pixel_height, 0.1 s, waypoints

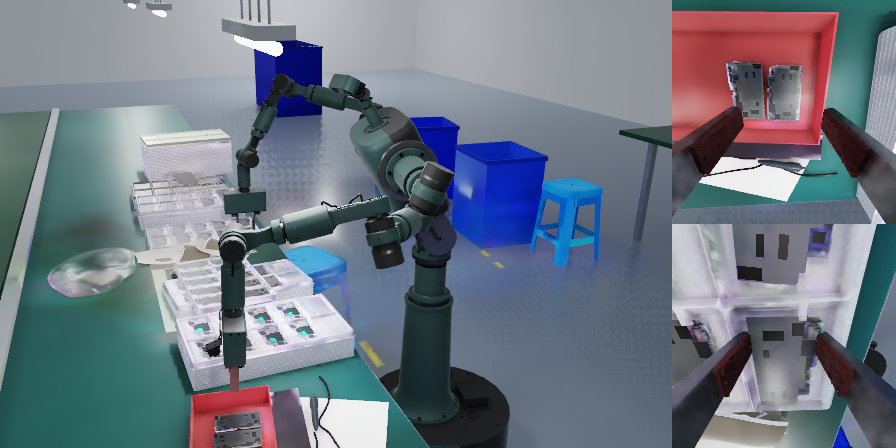R -337 844 2269, -1 100 1, 96 1 29, 49. L -211 753 1146, -4 100 -2, -18 1 98, 61. Base. Head 11 62. Camera 871, 0 34 94, 100 0 0

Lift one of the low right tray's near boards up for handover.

R246224042500500499457 L234376118500501500501
